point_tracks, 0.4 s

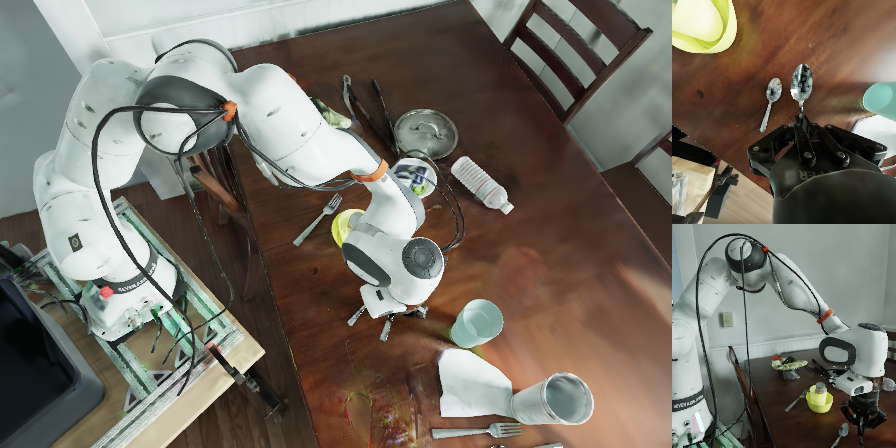R 132 200 1027, -2 42 91, 92 35 -14, 9. Camera 1066, 2 -46 -89
0: (401.4, 296.2, 0.919)
1: (387.3, 308.0, 1.029)
2: (399.2, 312.9, 1.025)

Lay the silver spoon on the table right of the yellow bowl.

0: (390.8, 247.4, 0.972)
1: (381.0, 265.4, 1.081)
2: (387.9, 270.2, 1.075)
